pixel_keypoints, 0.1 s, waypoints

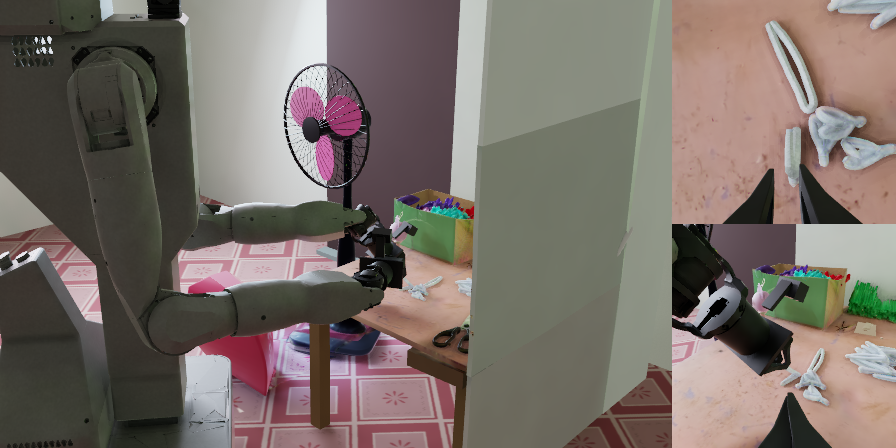R 127 90 1855, 28 -24 93, 96 10 -27, 0. L 172 130 2064, 53 66 53, 44 32 -84, 15. Base. Camera 879, 0 -94 -34

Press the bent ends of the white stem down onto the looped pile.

R541579500549556500557557500 L531505482556553484552548481
